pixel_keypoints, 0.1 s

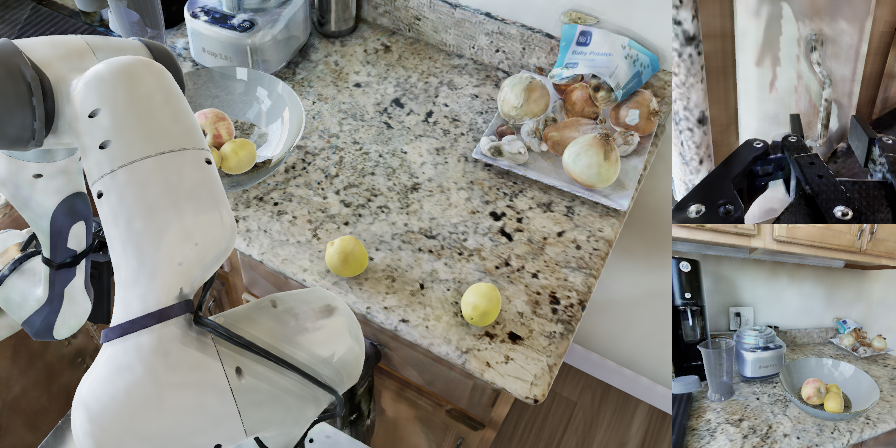R -380 21 1197, 45 -38 81, -19 84 51, 40. Camera 846, 0 -62 -78

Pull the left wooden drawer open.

R252552513301493515299534513
